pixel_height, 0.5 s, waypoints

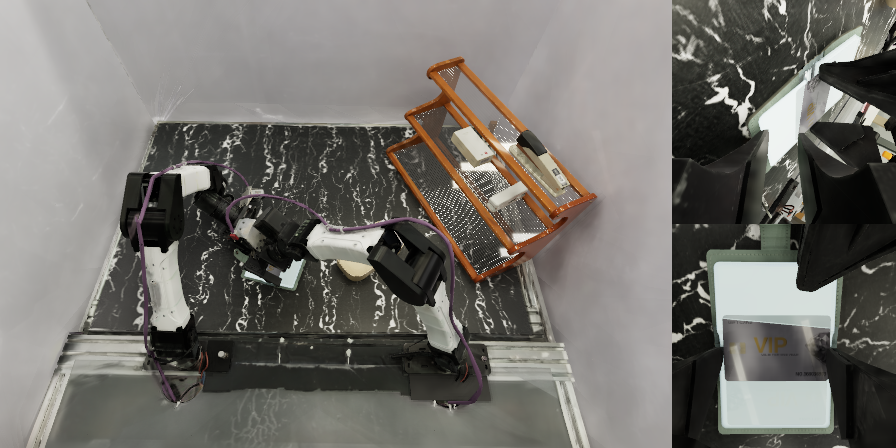R -160 905 413, -56 81 18, 29 -1 96, 85. L -215 908 461, 73 62 -28, 59 -78 -20, 22. Camera 931, 1 86 51, 100 -1 0

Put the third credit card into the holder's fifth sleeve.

R272263026500500500496 L255248019501502502499
